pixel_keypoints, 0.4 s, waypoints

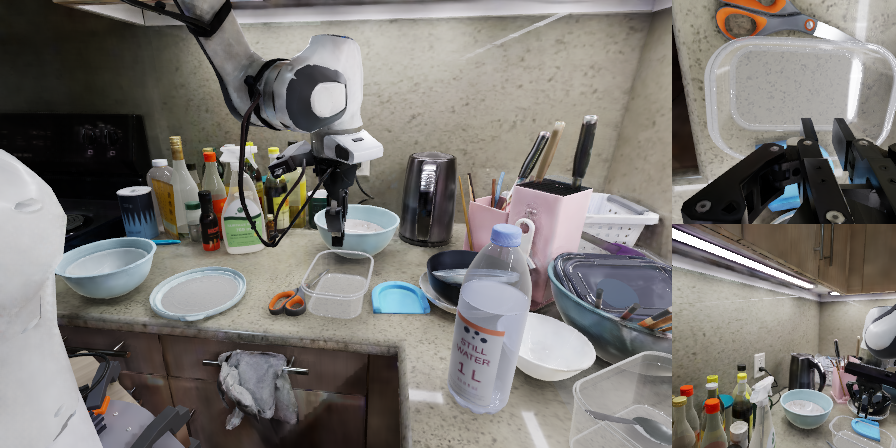R 5 26 680, 3 89 45, 14 -45 88, 19. Camera 400, 0 -93 -36

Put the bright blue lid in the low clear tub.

R566467546561553553565540540
